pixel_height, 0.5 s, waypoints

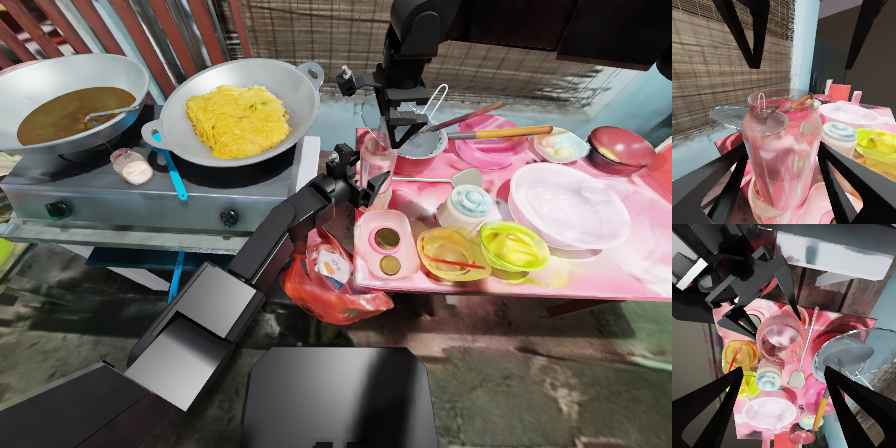R 109 322 408, 0 100 0, -12 0 99, 92. L 87 412 394, 76 -1 65, 65 -2 -76, 76. Base. Camera 491, 1 86 51, 100 -1 0

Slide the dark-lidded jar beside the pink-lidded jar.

R388137130500501499501 L378162070498500501479 B500500500
